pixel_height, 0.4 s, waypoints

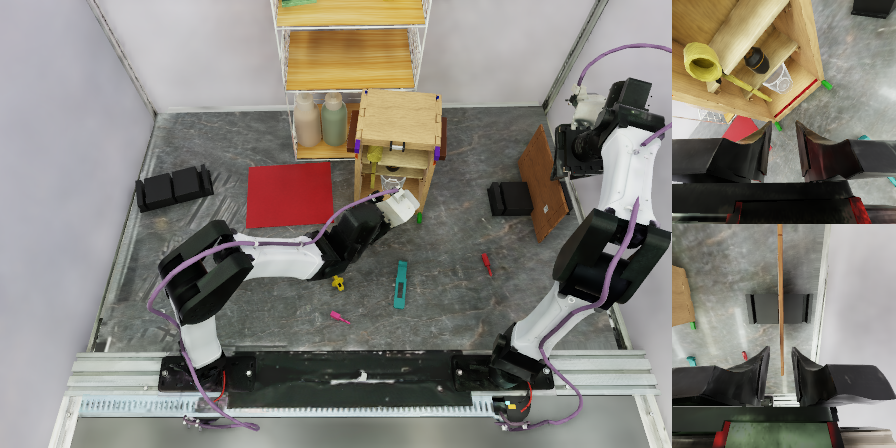R 462 769 562, 1 87 49, 100 -1 0, 34. L 68 845 523, 47 36 81, 66 46 -59, 35. Camera 955, -2 87 50, 100 3 0

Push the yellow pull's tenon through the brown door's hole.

R563175182498499501499 L370222100489549543501
